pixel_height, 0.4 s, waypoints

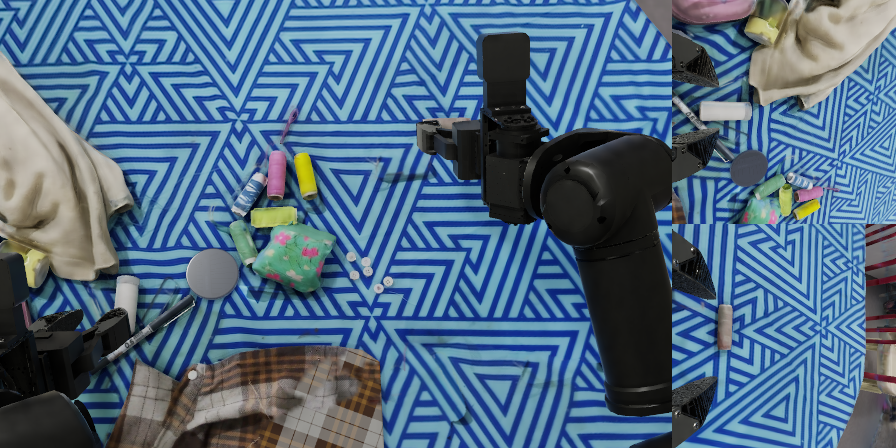R 158 1025 498, -6 80 60, 100 1 9, 76. L -266 1023 259, 15 80 58, 98 -19 0, 42. Camera 1098, 0 94 34, 100 0 0

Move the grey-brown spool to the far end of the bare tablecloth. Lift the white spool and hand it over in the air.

R450118044498505500499 L111310049496501497499
